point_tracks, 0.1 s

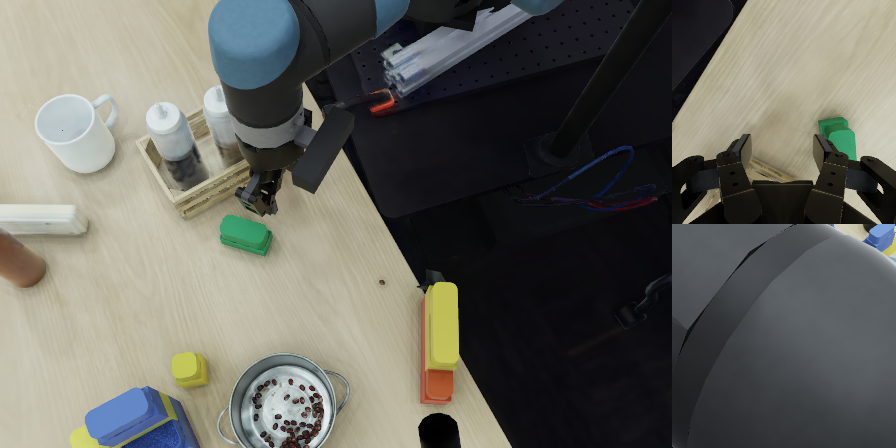R -70 -50 764, 0 39 92, -46 82 -34, 55. Camera 754, 0 -39 -92
0: (271.7, 135.8, 0.653)
1: (295.5, 162.1, 0.776)
2: (266.3, 208.8, 0.751)

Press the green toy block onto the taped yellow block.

0: (237.5, 165.0, 0.638)
1: (263.6, 185.6, 0.762)
2: (240.1, 237.2, 0.735)
